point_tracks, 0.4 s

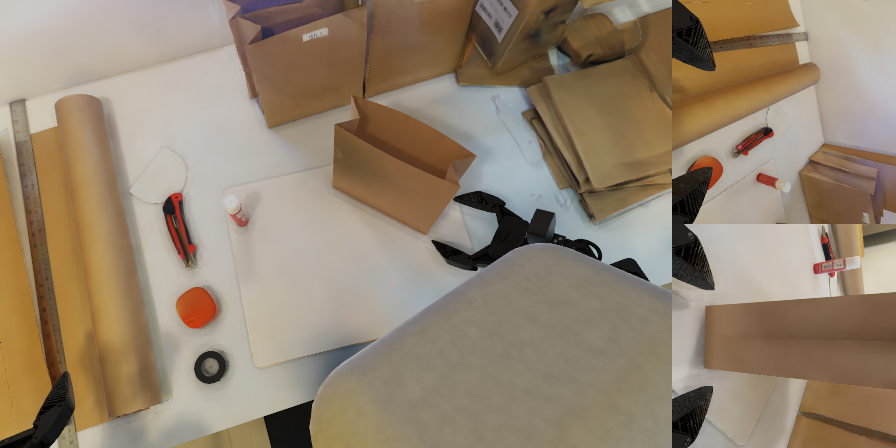R 202 -10 918, -80 -32 51, 49 -84 23, 92. L -401 188 630, 7 -63 77, 100 7 -4, 92. Camera 909, 0 -27 -96
0: (499.9, 239.6, 0.857)
1: (426.9, 243.4, 0.906)
2: (452.2, 194.8, 0.931)
10: (-24.2, 456.0, 0.537)
11: (76.3, 368.1, 0.627)
12: (-5.7, 361.5, 0.632)

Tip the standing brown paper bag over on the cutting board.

0: (488.3, 235.6, 0.864)
1: (416.5, 238.9, 0.913)
2: (442.3, 191.1, 0.938)
